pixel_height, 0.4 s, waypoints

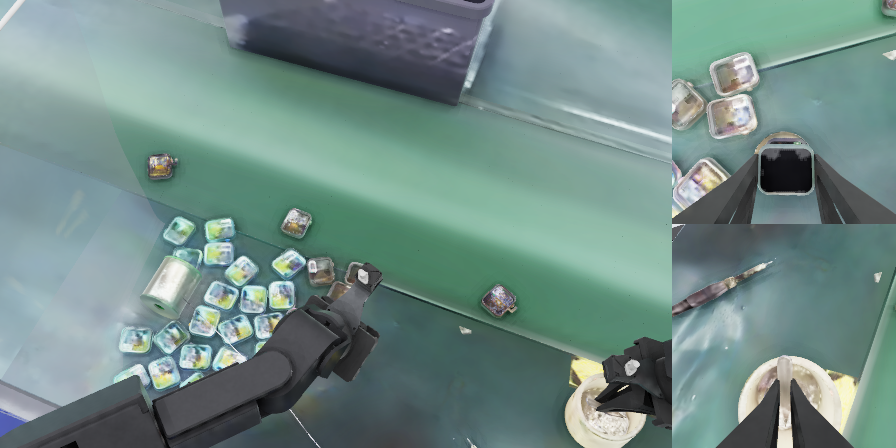R 331 972 301, -58 81 -2, -3 0 100, 8. L 24 1020 414, 34 84 42, 78 0 -62, 42. Camera 1054, 0 87 50, 100 0 0

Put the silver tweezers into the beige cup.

R603405079499499499495 L354332034500500500489
